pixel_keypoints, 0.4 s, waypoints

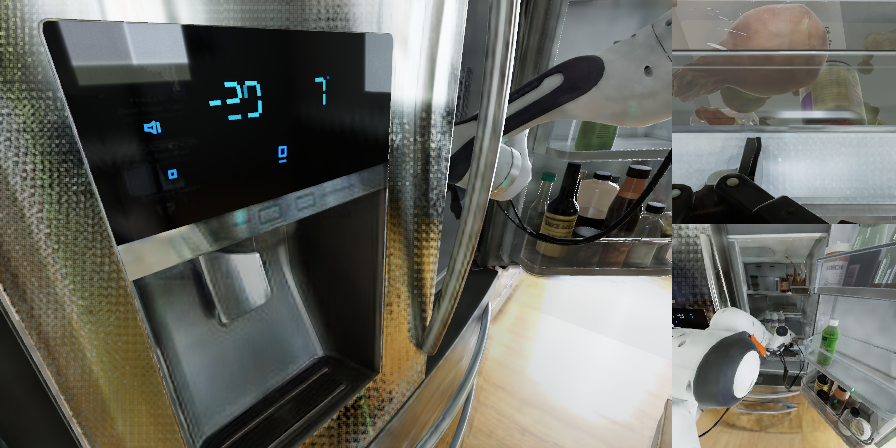R 162 -27 850, -44 52 73, -67 34 -66, 88. Camera 498, -3 -90 -43

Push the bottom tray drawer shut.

R576439549559473539537491548
